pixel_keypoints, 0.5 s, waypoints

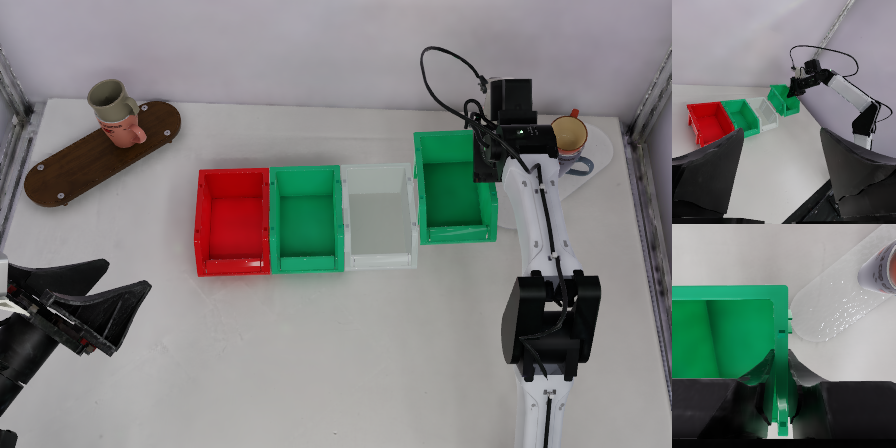R 243 -85 1274, -1 -8 100, 100 -2 1, 10. L -249 59 875, 55 -78 30, 70 23 -68, 83. Camera 1196, 0 -51 -86

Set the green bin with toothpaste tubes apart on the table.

R667417491643420492655419492 L207714500
